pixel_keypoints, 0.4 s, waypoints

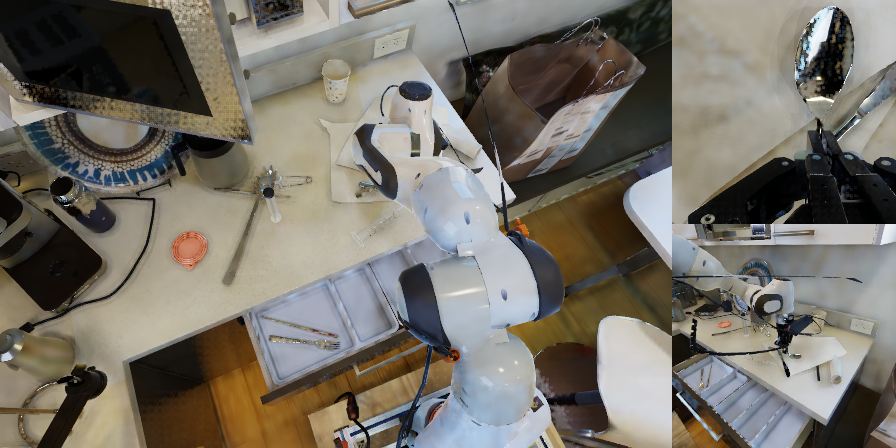R 154 -130 1151, -1 42 91, 45 82 -37, 6. Camera 1030, 0 -43 -90

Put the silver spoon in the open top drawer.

R559399473552432475555440477
